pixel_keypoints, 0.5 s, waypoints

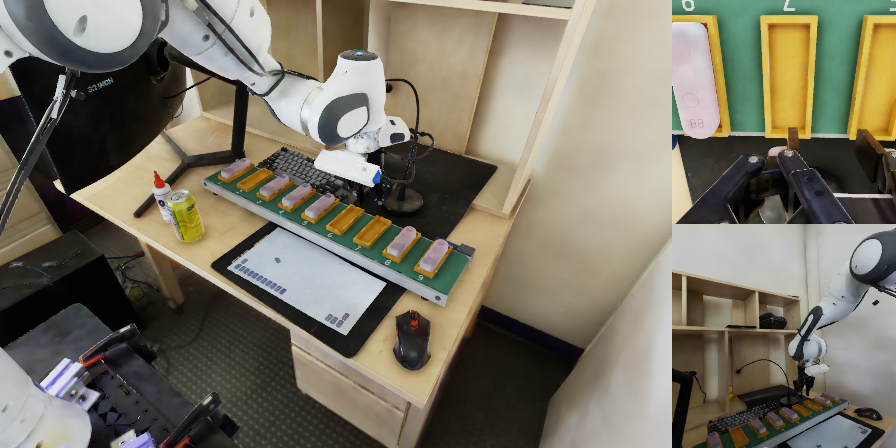R 79 -49 887, 12 71 70, -80 -35 49, 46. Camera 632, -1 -77 -64

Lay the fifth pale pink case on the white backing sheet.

R573432426580509425554493425
